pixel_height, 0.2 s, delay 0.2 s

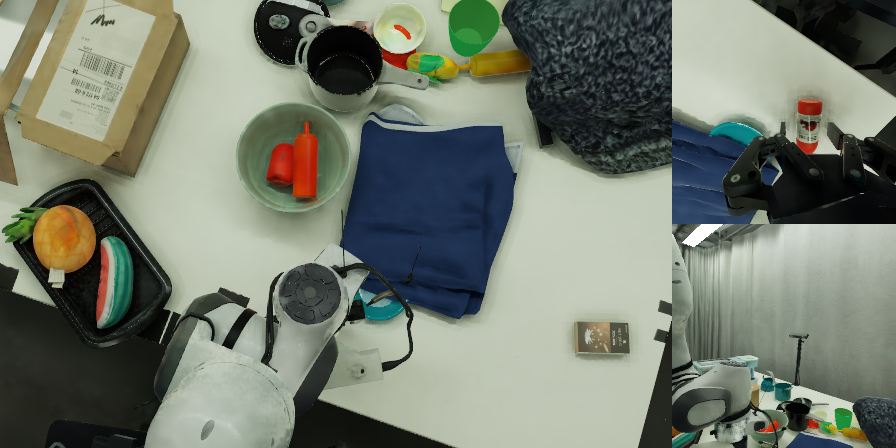R -33 1306 136, -1 100 0, -98 -1 -18, 63. Camera 1322, 0 98 22, 100 0 0

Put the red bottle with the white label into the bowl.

R314326018500500499459
